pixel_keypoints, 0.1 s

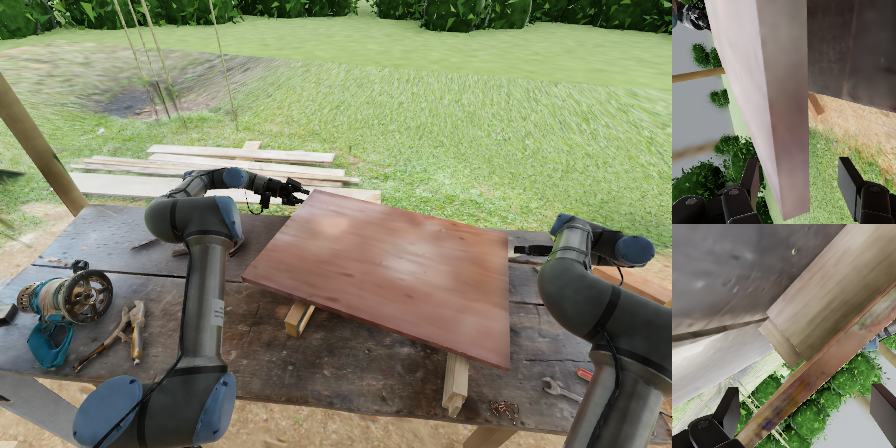R 593 86 1037, -88 0 47, -47 -12 -87, 86. L -123 -109 1287, 95 28 13, -27 60 75, 56. Camera 844, 0 -76 -65

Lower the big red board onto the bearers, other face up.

R723544495679542491680540499 L441448498467468494469453501
